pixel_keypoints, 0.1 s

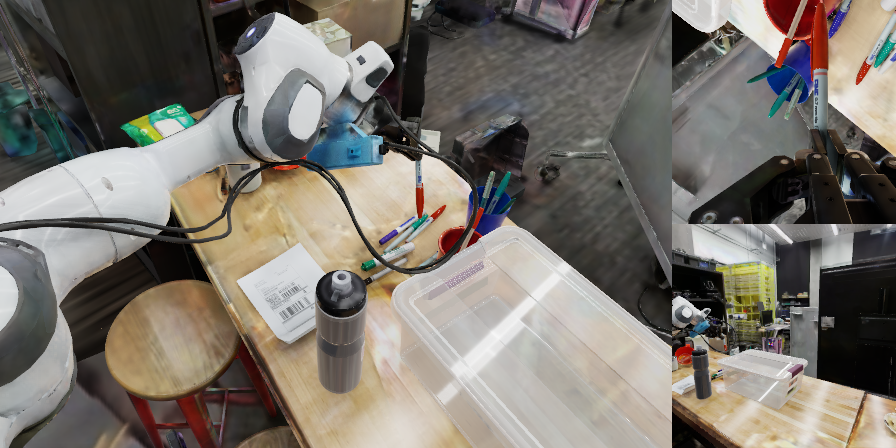R 131 -119 840, 68 35 64, -68 -2 74, 9. Camera 772, 0 -68 -73

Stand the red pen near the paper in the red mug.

R555351482607402480599399475
